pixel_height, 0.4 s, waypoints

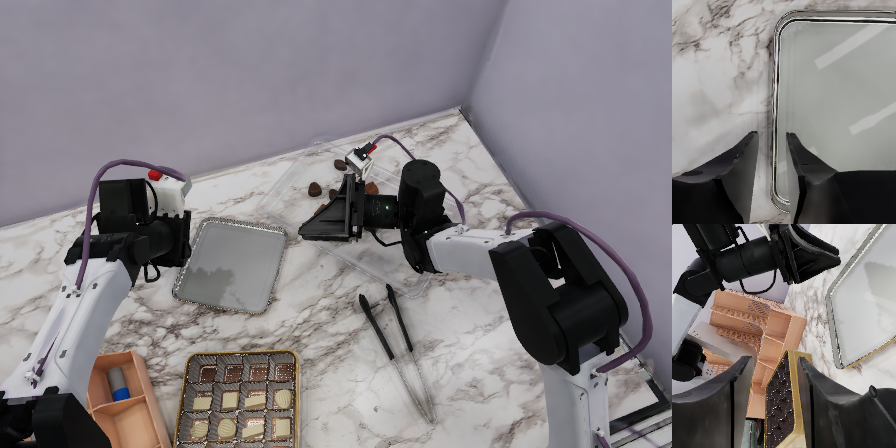R -44 612 372, -100 1 8, 4 94 33, 35. L -292 714 388, 9 78 62, 99 1 -16, 25. Camera 765, 0 85 53, 100 0 0

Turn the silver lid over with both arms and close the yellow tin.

R309227153501499499499 L185250033503502500499
